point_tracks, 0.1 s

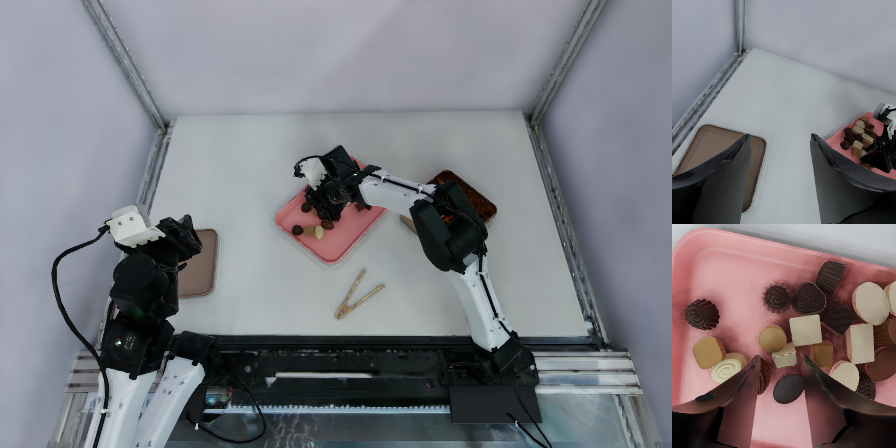R -32 -42 1088, -54 13 83, 48 -76 43, 35. L -310 -2 767, -22 -81 54, 94 -32 -9, 53. Camera 957, -3 -50 -87
0: (349.2, 199.9, 0.988)
1: (318.7, 215.9, 1.077)
2: (328.8, 200.6, 1.100)
10: (171.9, 279.3, 0.702)
11: (189.2, 216.7, 0.764)
12: (153.9, 229.2, 0.771)

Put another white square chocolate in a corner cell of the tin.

0: (349.1, 199.9, 0.988)
1: (319.2, 215.0, 1.078)
2: (328.3, 201.3, 1.099)
10: (171.9, 279.3, 0.703)
11: (189.3, 216.7, 0.764)
12: (153.9, 229.2, 0.771)
